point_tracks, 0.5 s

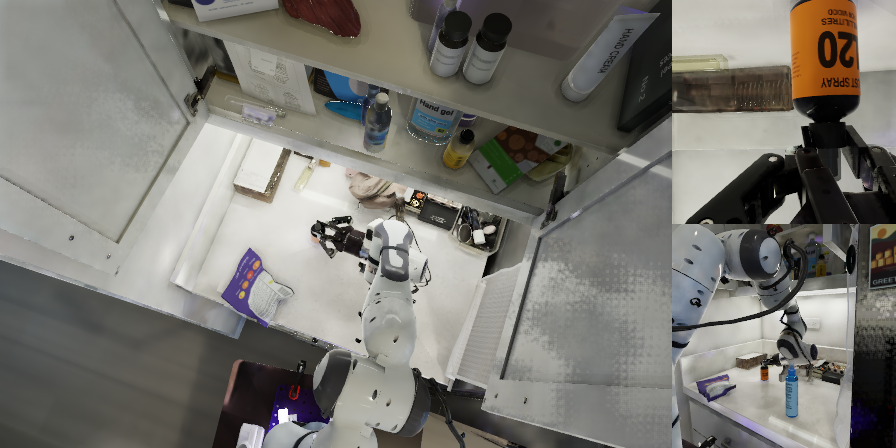R -53 11 1392, -83 -33 45, -48 84 -26, 25. Camera 1433, 0 -30 -95
0: (352.4, 241.9, 1.338)
1: (322.0, 221.4, 1.398)
2: (314.5, 234.2, 1.386)

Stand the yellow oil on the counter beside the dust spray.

0: (352.7, 242.6, 1.333)
1: (324.4, 218.7, 1.397)
2: (312.8, 238.6, 1.379)
